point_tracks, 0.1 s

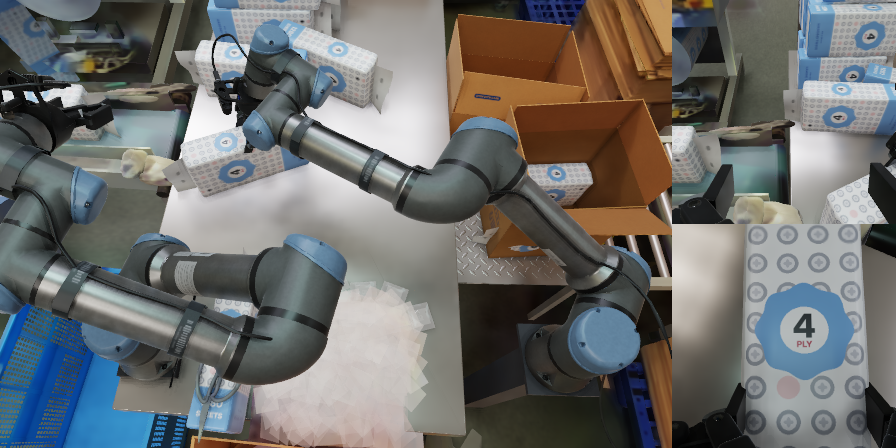R -241 -220 1178, -35 54 77, -37 -83 42, 74. L -478 -231 863, 4 -53 85, 100 4 -2, 88. Camera 1415, -1 -44 -90
0: (253.1, 105.5, 1.086)
1: (248.8, 153.4, 1.159)
2: (238.5, 126.2, 1.198)
10: (48.8, 124.4, 0.762)
11: (113.2, 103.7, 0.862)
12: (57.6, 101.5, 0.864)

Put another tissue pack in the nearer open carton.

0: (252.6, 104.3, 1.082)
1: (246.2, 146.5, 1.163)
2: (240.3, 130.9, 1.186)
